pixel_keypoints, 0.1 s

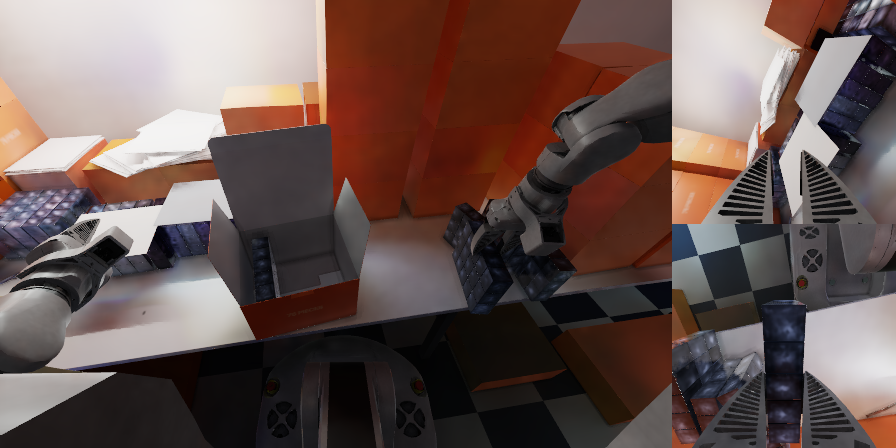R 362 63 651, 2 56 83, -100 -4 5, 47. L -477 17 555, -41 -35 84, 45 73 52, 36. Base. Head 0 44. Camera 682, -1 -71 -70

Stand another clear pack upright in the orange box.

R677491492662535495637533494 L247552500282527503256495497
